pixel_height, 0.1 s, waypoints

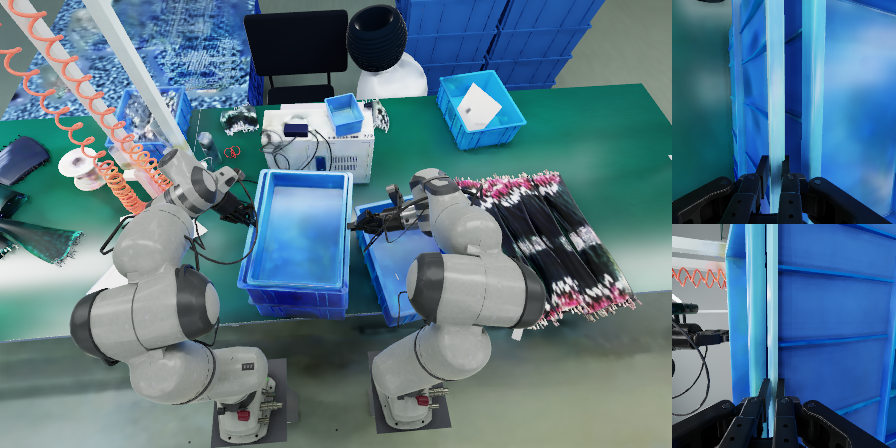R 37 1008 553, -91 42 5, 42 91 -3, 10. L -291 1013 570, 43 90 -3, 90 -43 -5, 16. Camera 1347, -1 87 49, 100 1 0

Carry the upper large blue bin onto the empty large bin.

R354226341500500500553 L251222336501500500510
